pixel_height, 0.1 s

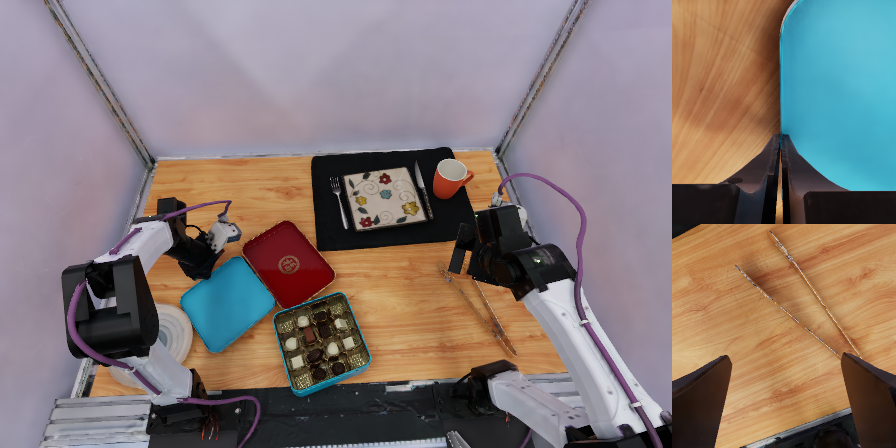R 310 690 343, 21 80 56, 95 -3 -31, 84. L -319 844 403, 29 94 19, 64 -4 -77, 2. Camera 874, 1 83 55, 100 -1 0

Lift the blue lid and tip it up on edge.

R479269184500500500500 L210257074511502491498
